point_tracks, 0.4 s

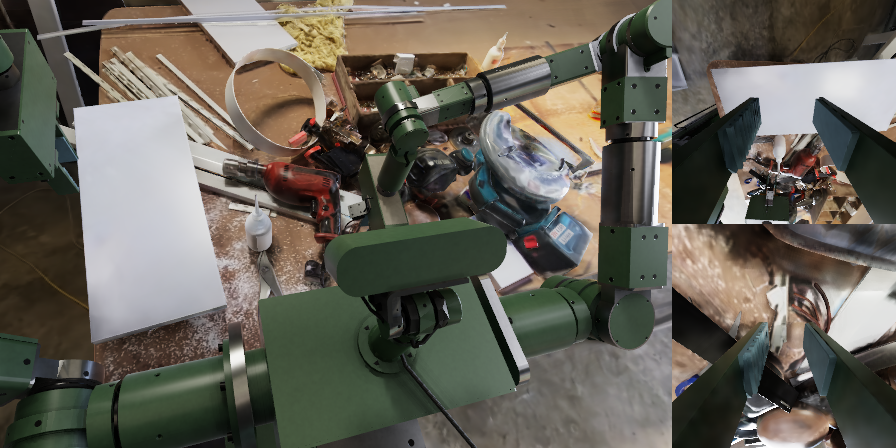R 65 13 823, -15 49 86, -18 -87 47, 31. L -357 -71 529, -15 49 86, -29 -85 44, 47. Base. Head 0 48. Camera 735, 14 -50 -85
0: (382.3, 198.0, 0.720)
1: (370.5, 241.2, 0.811)
2: (365.1, 219.4, 0.835)
10: (15.8, 101.3, 0.426)
11: (65.0, 150.6, 0.544)
12: (64.5, 190.7, 0.514)
base: (0.000, 0.000, 0.000)
head: (0.000, 0.834)

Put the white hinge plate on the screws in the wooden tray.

0: (384.9, 203.9, 0.727)
1: (372.9, 245.9, 0.818)
2: (367.7, 224.4, 0.842)
10: (15.9, 101.1, 0.426)
11: (65.0, 150.5, 0.543)
12: (64.6, 190.5, 0.514)
base: (0.000, 0.000, -0.001)
head: (0.000, 0.832)
